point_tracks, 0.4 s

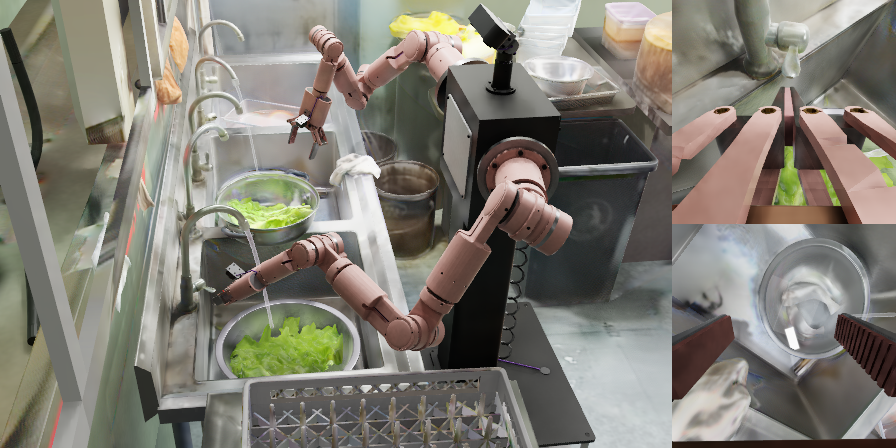R -104 -214 2281, -29 80 52, -70 -55 45, 81. L -268 173 1778, -61 34 71, 55 -46 70, 0. Camera 1178, 0 -83 -56
0: (312.2, 115.8, 2.218)
1: (312.7, 160.1, 2.258)
2: (289.3, 142.7, 2.304)
10: (247.4, 284.3, 1.693)
11: (222.4, 296.9, 1.785)
12: (216.7, 301.5, 1.771)

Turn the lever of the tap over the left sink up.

0: (312.2, 115.8, 2.219)
1: (312.7, 160.1, 2.258)
2: (289.3, 142.7, 2.304)
10: (242.1, 270.5, 1.688)
11: (217.2, 283.4, 1.781)
12: (211.4, 287.9, 1.767)
